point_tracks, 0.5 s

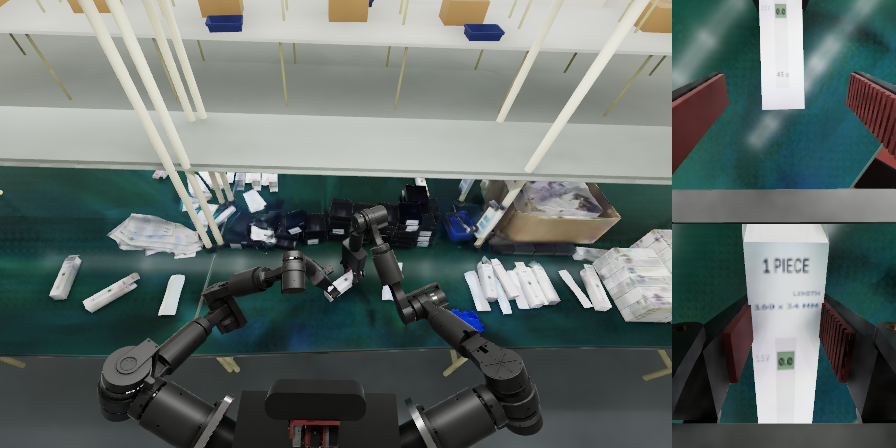R 60 218 1277, -3 62 78, 64 62 -46, 39. L -20 229 1176, 27 39 88, 62 63 -47, 81. Camera 1248, 3 -62 -78
0: (352.9, 262.4, 1.183)
1: (346.0, 273.0, 1.291)
2: (355.6, 283.1, 1.263)
10: (320.6, 277.9, 1.070)
11: (339.2, 295.4, 1.153)
12: (322.7, 275.9, 1.200)

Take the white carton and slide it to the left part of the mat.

0: (352.9, 262.4, 1.183)
1: (346.9, 273.9, 1.288)
2: (354.7, 282.2, 1.266)
10: (320.3, 278.6, 1.074)
11: (339.0, 296.2, 1.155)
12: (322.3, 277.2, 1.203)
